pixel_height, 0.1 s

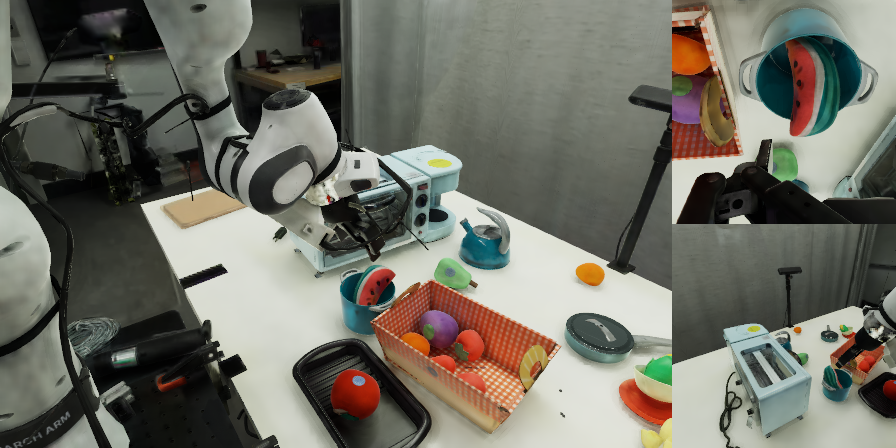R 27 454 715, 30 91 29, -64 -4 77, 88. Camera 637, -2 49 87, 100 4 0

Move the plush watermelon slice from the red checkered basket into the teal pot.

done
